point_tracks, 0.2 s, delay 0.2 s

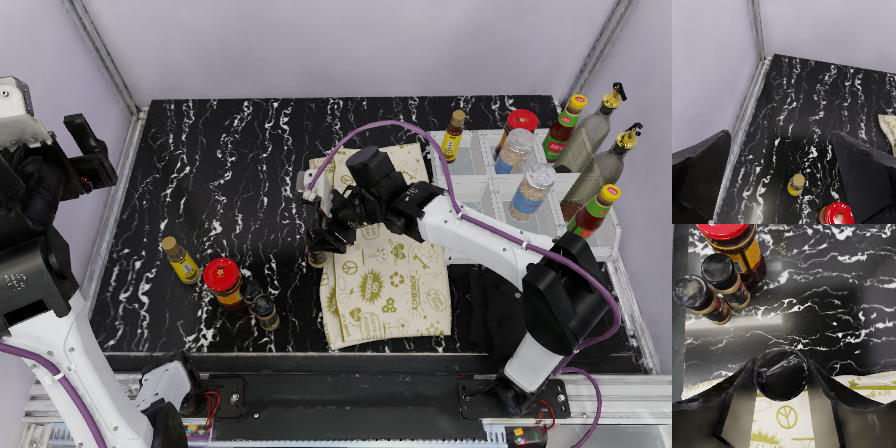R -41 24 896, -84 25 48, 5 -85 52, 40. L -361 -97 637, -20 -72 66, 98 -20 8, 86. Camera 953, -2 -51 -86
0: (370.1, 220.7, 0.838)
1: (313.0, 250.8, 0.881)
2: (315.3, 223.0, 0.912)
10: (47.2, 214.5, 0.558)
11: (105.8, 143.7, 0.642)
12: (24.0, 158.3, 0.633)

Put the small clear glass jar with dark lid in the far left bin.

0: (412.7, 199.1, 0.825)
1: (354.3, 204.1, 0.894)
2: (358.3, 195.9, 0.904)
10: (47.2, 214.3, 0.558)
11: (105.9, 143.5, 0.642)
12: (24.2, 158.0, 0.633)
